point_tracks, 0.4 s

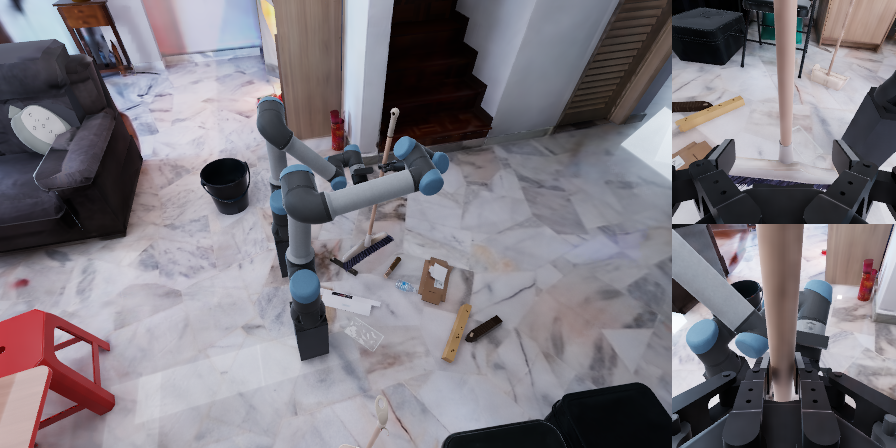R 196 -236 1403, -54 -11 83, 81 -33 48, 18. L 146 -94 1642, 23 95 -20, -94 17 -29, 85. Camera 1653, 0 -69 -73
0: (405.0, 165.2, 1.303)
1: (380.6, 167.3, 1.394)
2: (387.5, 165.0, 1.412)
10: (360.4, 181.1, 1.666)
11: (356.4, 206.1, 1.627)
12: (376.6, 202.8, 1.658)

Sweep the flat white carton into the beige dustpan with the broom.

0: (405.0, 165.2, 1.303)
1: (382.2, 166.8, 1.398)
2: (385.9, 165.5, 1.408)
10: (369.5, 194.5, 1.654)
11: (359.8, 218.3, 1.617)
12: (381.5, 218.7, 1.630)
